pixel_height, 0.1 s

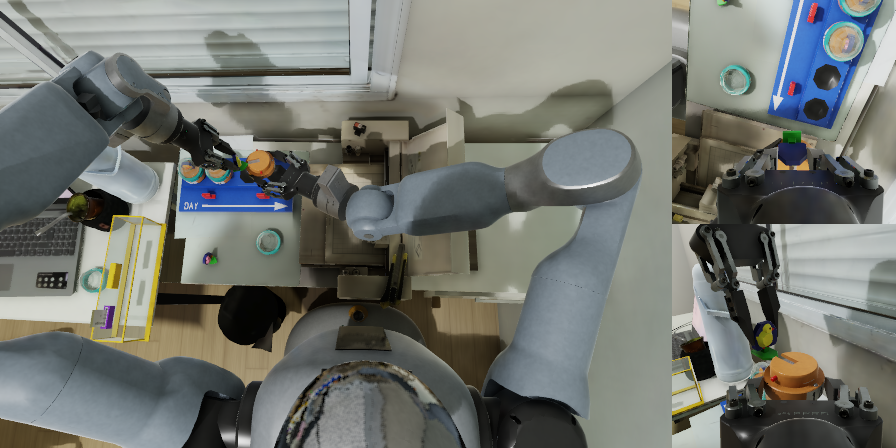R -207 796 320, -83 31 47, 52 9 85, 64. L -249 747 309, 36 93 1, -22 7 97, 31. Camera 1002, -4 97 22, 100 5 0

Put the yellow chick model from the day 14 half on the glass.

R260165206500500500459 L233161255501500500469
